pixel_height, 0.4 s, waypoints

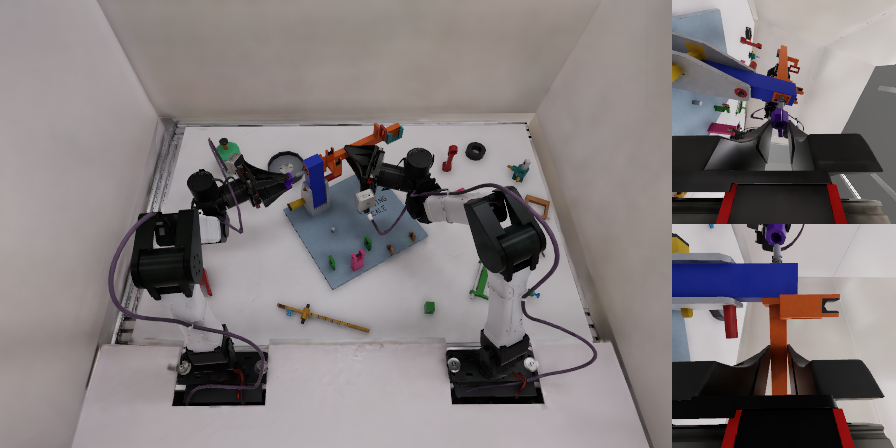R 21 754 634, -96 0 29, 0 -100 0, 24. L -131 755 556, 87 1 50, -14 -96 26, 26. Camera 950, -1 87 50, 100 1 0

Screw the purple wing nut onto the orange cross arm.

R345157196500496500476 L285181197505500502474
